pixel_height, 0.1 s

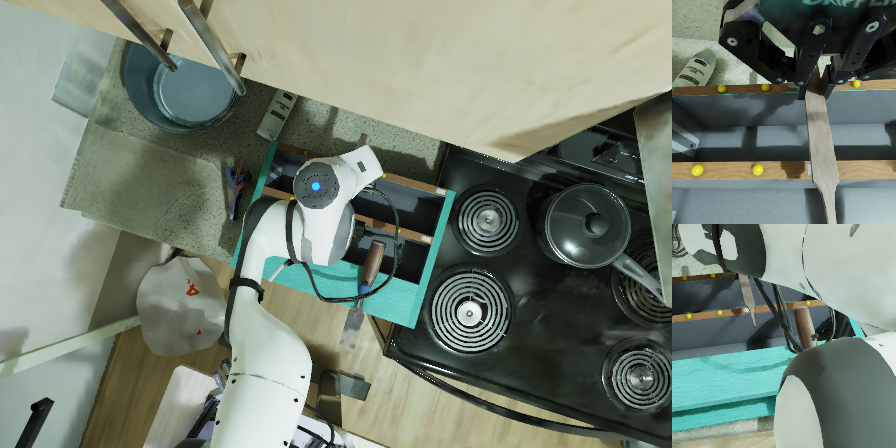R 27 994 150, 18 97 18, 95 -12 -29, 22. Camera 1172, 0 100 5, 100 0 0

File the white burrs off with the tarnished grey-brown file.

R353180164498501498478
